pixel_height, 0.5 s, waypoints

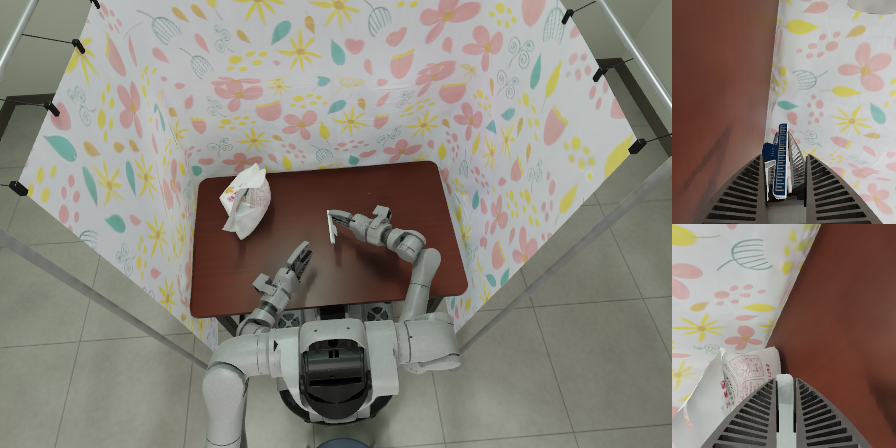R -29 1268 758, -74 38 56, 35 92 -17, 17. L -119 1251 611, 45 12 89, -17 -96 21, 42. Camera 1386, -1 87 49, 100 2 0

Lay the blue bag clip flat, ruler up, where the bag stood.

R331215114493499507483 L311249140501504498509
